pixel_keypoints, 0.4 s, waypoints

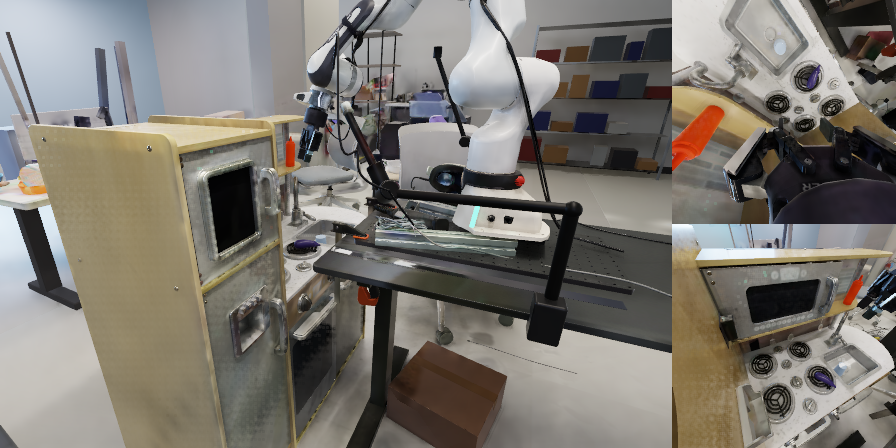R -105 -219 1200, -27 94 20, 37 30 -88, 62. Camera 523, -1 -93 -36

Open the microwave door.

R459299402454356426446360428
